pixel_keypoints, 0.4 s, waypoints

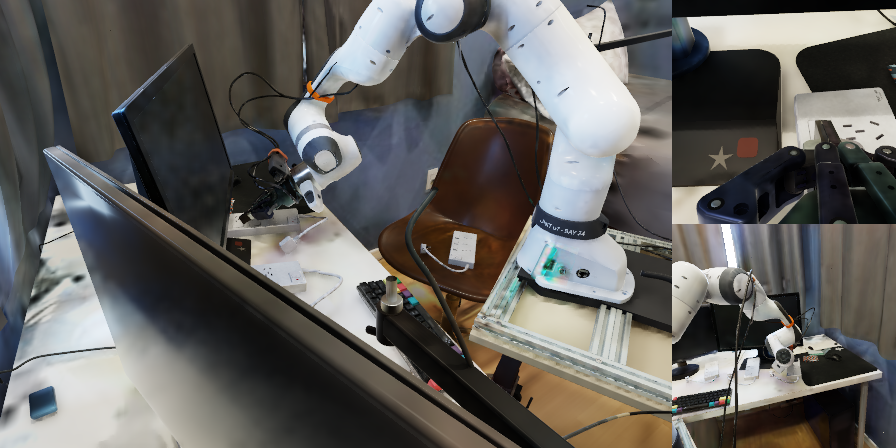R -240 -16 1082, -85 51 14, -14 -48 86, 0. Camera 588, 0 -86 -51

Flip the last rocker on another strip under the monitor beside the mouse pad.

R481435471442474471442468471
